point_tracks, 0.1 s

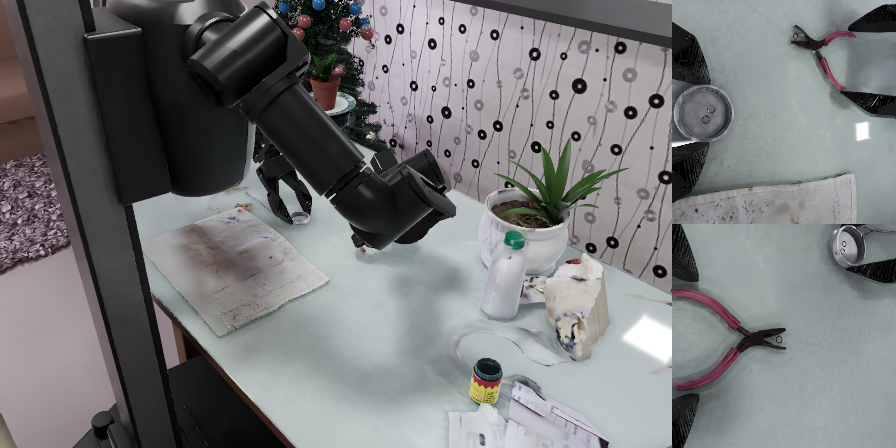R 91 43 1425, -28 43 86, 87 -26 41, 91. L -94 -16 1509, 44 89 -8, -78 33 -53, 48. Camera 803, 0 -85 -53
0: (392.3, 220.1, 1.322)
1: (353.9, 248.3, 1.402)
2: (393.6, 235.7, 1.448)
10: (278.3, 175.5, 1.519)
11: (287.8, 222.2, 1.491)
12: (309.7, 213.3, 1.527)

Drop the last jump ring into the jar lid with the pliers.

0: (391.8, 220.3, 1.324)
1: (353.6, 248.2, 1.405)
2: (393.0, 235.7, 1.450)
10: (278.2, 175.5, 1.520)
11: (289.1, 221.7, 1.494)
12: (308.3, 213.9, 1.526)
